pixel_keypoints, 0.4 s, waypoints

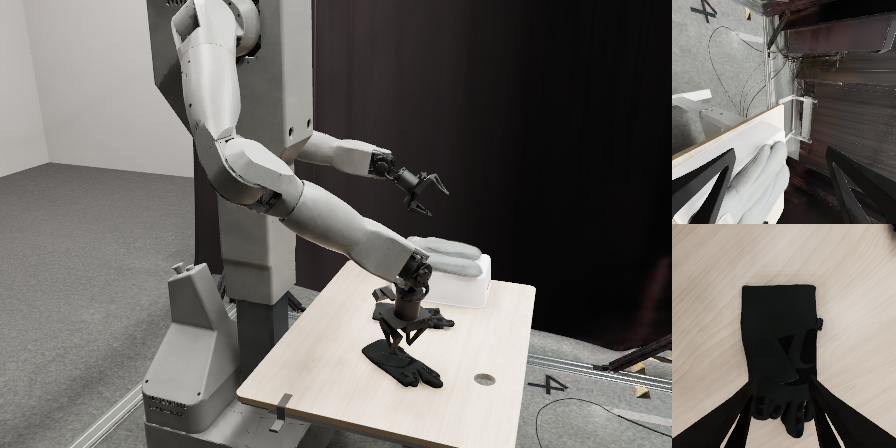R 151 281 1428, -9 87 48, 85 -19 50, 52. L 323 -66 1958, 80 60 -7, 50 -73 -46, 89. Base. Camera 813, 0 -94 -34

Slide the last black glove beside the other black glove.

R572626494552696491578682494 L570436500611448499589490501
